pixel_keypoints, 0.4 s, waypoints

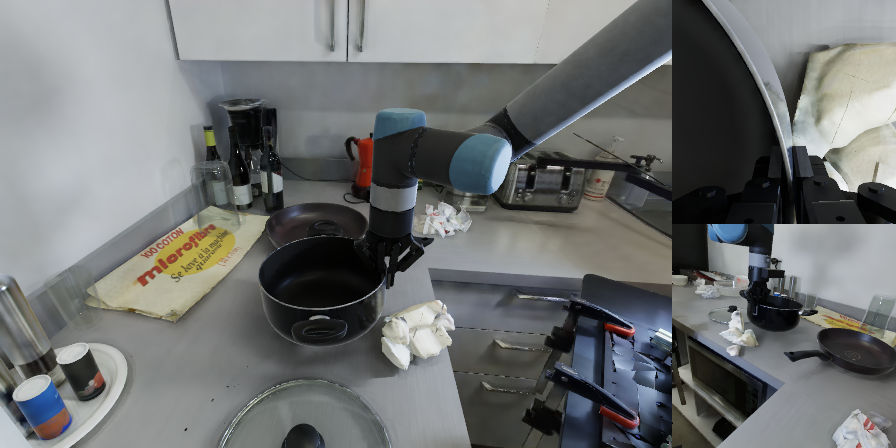R 94 103 616, 0 89 45, 99 6 -12, 4. Camera 504, 1 -89 -45

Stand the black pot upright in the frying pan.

R551453512542540512552540513
